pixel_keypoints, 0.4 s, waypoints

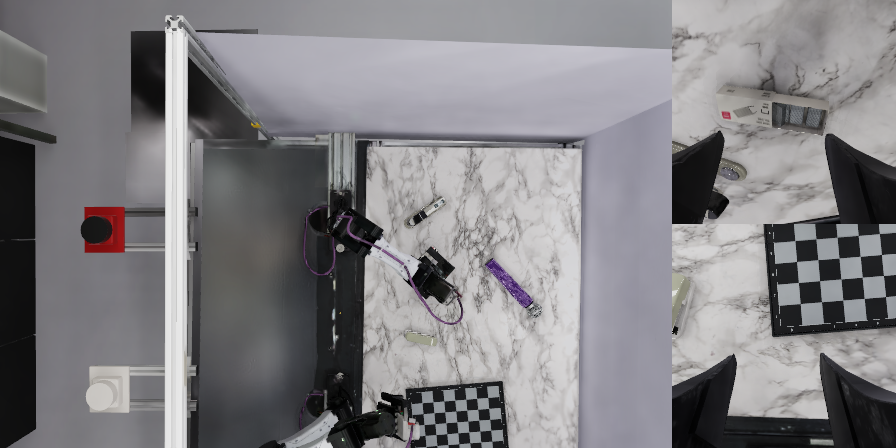R 195 555 1794, 81 -1 59, 2 100 -1, 67. L 285 131 1931, 35 2 94, -62 75 22, 83. Camera 1995, -3 0 -100

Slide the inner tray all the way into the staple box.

R534789500565753500565801500 L580564499578579498597548501
